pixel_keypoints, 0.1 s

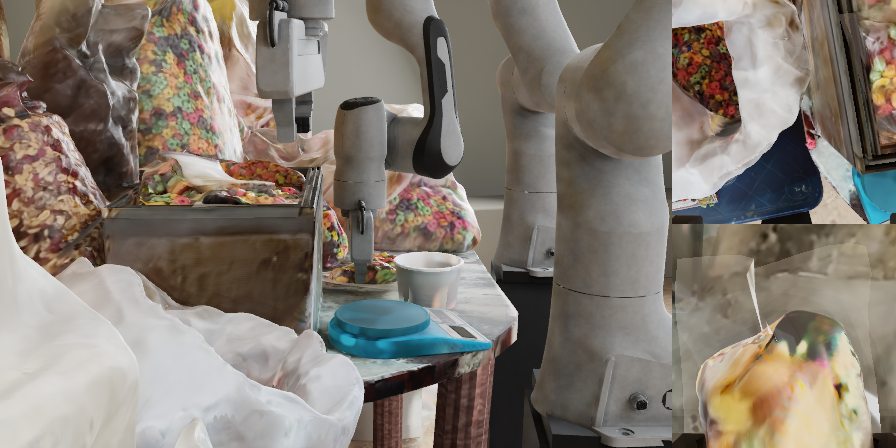R 39 78 1356, 0 98 20, -2 -20 98, 67. L -43 -103 849, 2 98 21, 13 -22 97, 78. Camera 386, 0 -98 -21

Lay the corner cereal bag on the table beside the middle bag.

R523471499523584502521565498
